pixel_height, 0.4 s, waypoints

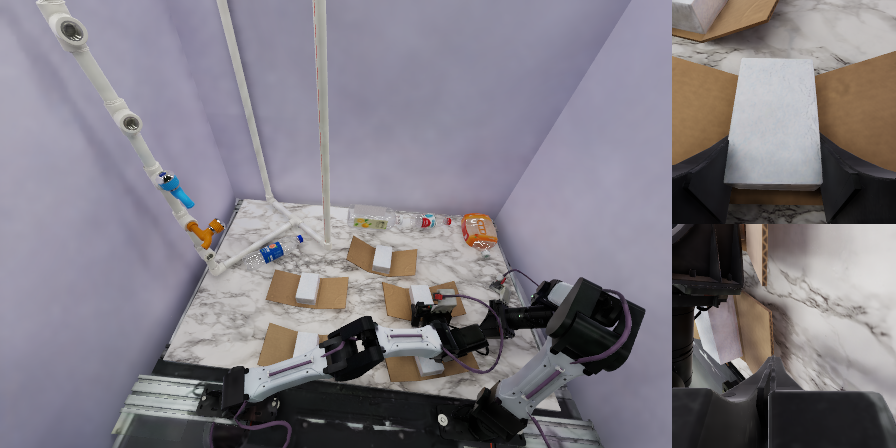R 430 801 319, -71 66 23, 69 71 9, 0. L 299 826 416, -5 24 97, 100 2 5, 61. Camera 851, 1 73 69, 100 -2 0

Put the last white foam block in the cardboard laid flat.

R477333050 L423305031500500500516
